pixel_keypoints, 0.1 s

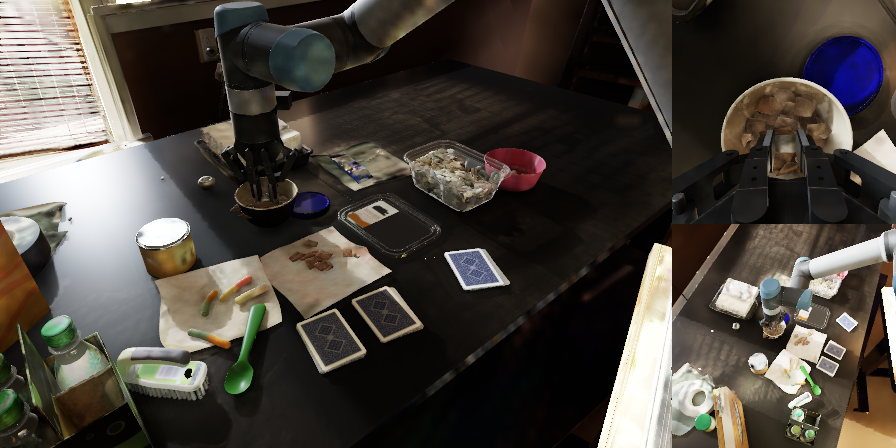R -128 -61 790, 3 82 57, 99 5 -12, 20. Camera 473, -3 -81 -58

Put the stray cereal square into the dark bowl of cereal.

R415339461410436466438438464
